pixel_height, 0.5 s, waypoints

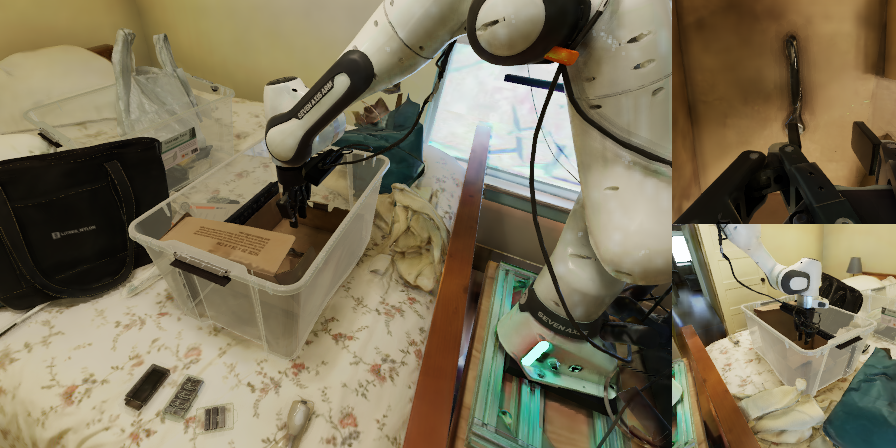R -68 561 727, 9 100 -4, -40 0 -92, 42. Camera 716, 3 62 79, 100 -5 0

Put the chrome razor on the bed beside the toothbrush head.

R304255024500498501501
